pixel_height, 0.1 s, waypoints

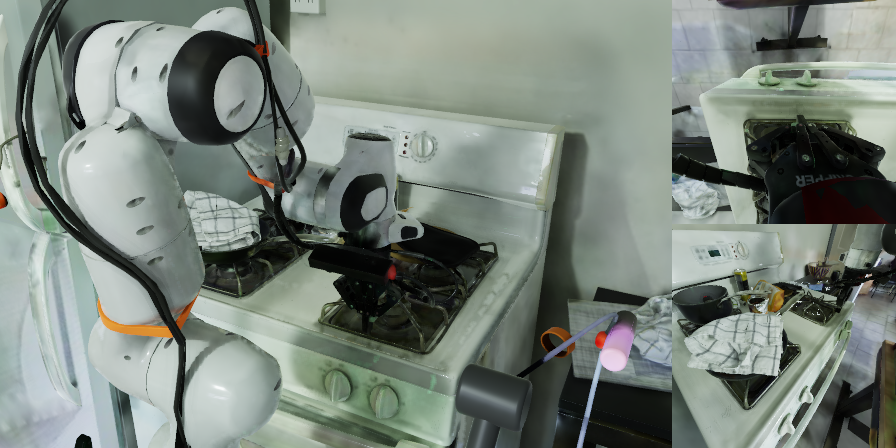R 52 622 981, 1 100 0, -87 1 49, 0. Camera 656, 0 40 92, 100 1 0

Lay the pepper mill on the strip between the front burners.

R362298087500500500518
